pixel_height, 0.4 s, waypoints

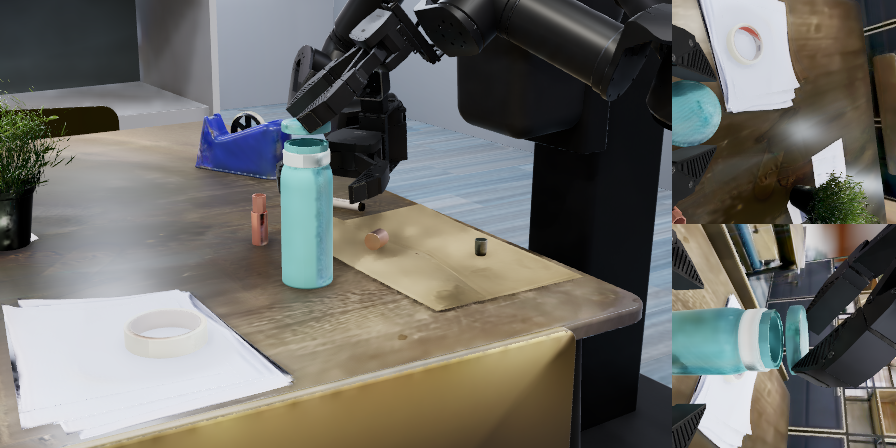R -35 342 1235, -43 18 -88, -90 -1 44, 103. L -46 235 1217, -73 66 -19, -25 0 97, 63. Camera 462, 0 30 95, 100 0 0

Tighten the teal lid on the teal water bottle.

R300204115500509500489 L301118227500500500459
